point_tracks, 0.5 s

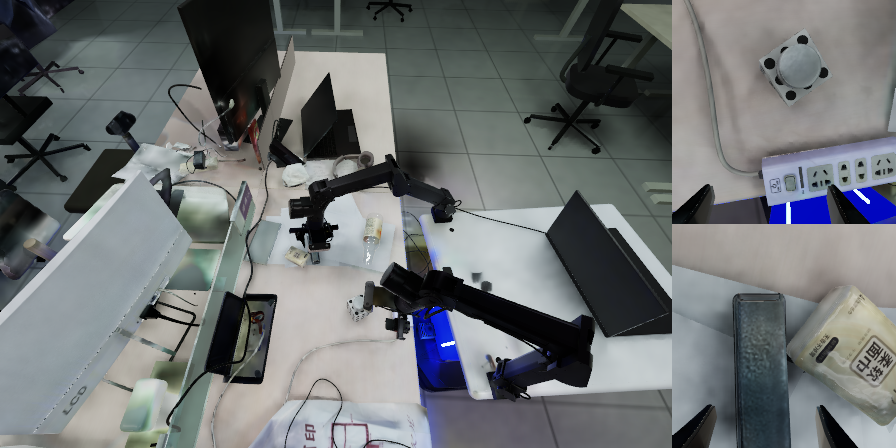R -84 72 1053, -11 74 66, -97 7 -24, 59. L 147 230 791, -25 43 87, 16 -87 47, 66. Camera 945, 0 -56 -83
0: (315.1, 219.1, 0.974)
1: (323.6, 243.0, 1.063)
2: (302.2, 244.9, 1.043)
10: (410.4, 299.6, 0.687)
11: (390.8, 292.9, 0.811)
12: (388.5, 324.4, 0.771)

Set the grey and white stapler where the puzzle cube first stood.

0: (315.1, 220.0, 0.977)
1: (323.7, 243.7, 1.066)
2: (302.4, 245.7, 1.047)
10: (411.6, 300.0, 0.686)
11: (391.3, 292.7, 0.811)
12: (389.0, 324.3, 0.771)
